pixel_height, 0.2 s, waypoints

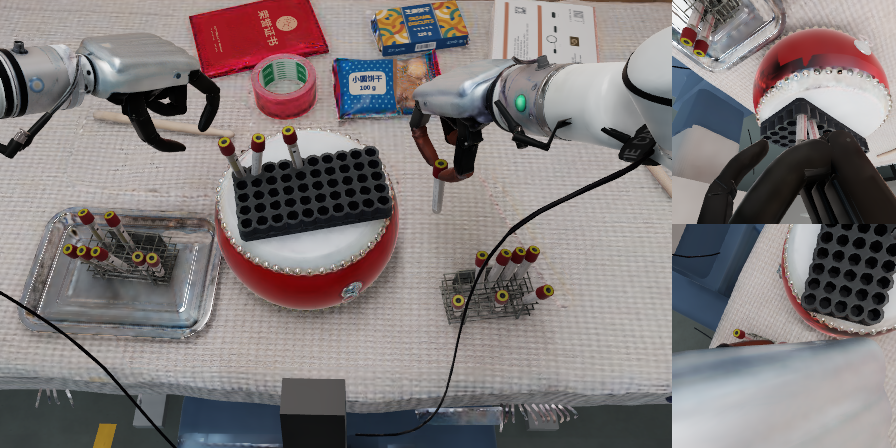R 105 509 374, -28 91 -30, -43 16 89, 14, tips -12 96 117, -30 111 147, -27 73 82, -42 76 72, -57 80 60. L -172 505 419, 42 85 -31, 61 -1 79, 28, tips 8 98 122, 28 123 146, 27 80 87, 42 86 73, 58 86 61. Camera 722, -1 86 51, 100 2 0

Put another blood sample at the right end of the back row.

R392136244505486505486t500500500 L149167170504502503508t500500499i500499500
